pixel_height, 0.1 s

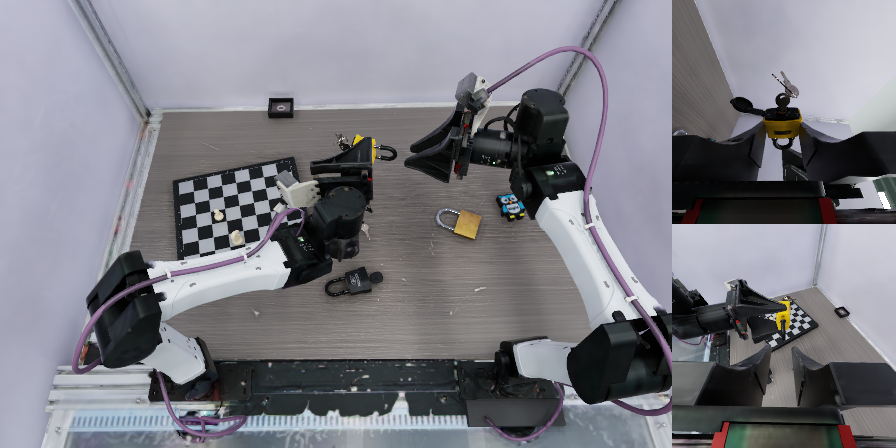R 116 603 478, -95 10 29, 30 9 95, 33. L 31 626 496, 2 6 100, -8 -99 7, 44. Camera 953, -2 87 49, 100 3 0

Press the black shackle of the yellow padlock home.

R414154347505499497501 L363154328500500500456
